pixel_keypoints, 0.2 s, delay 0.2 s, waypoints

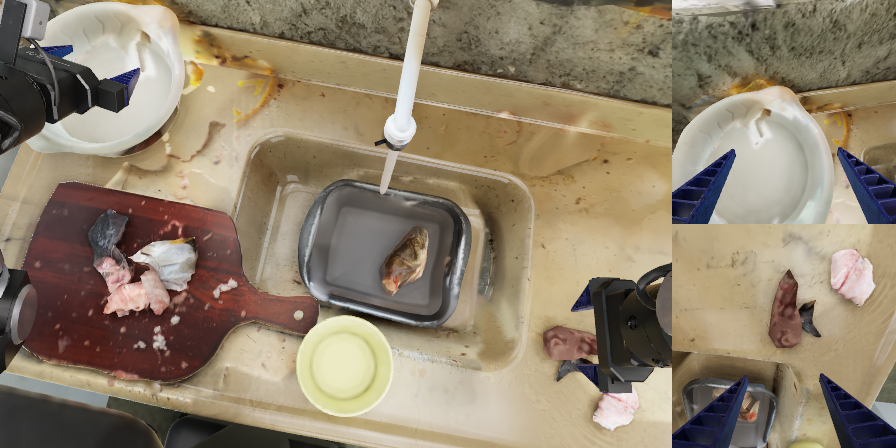R 337 156 739, -1 26 97, -3 97 -26, 74. L -321 -224 735, 30 -57 76, 94 33 -12, 103. Camera 962, 1 -26 -97

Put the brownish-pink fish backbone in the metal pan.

R793663498744623498749721499
